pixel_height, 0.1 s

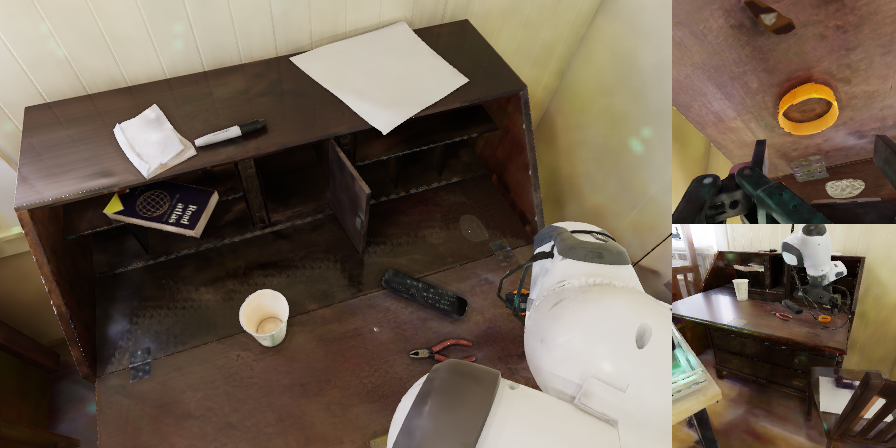R 388 798 359, -4 85 53, -100 -3 -3, 79. Camera 837, 0 83 56, 100 0 0

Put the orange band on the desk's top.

R526298018500501499499
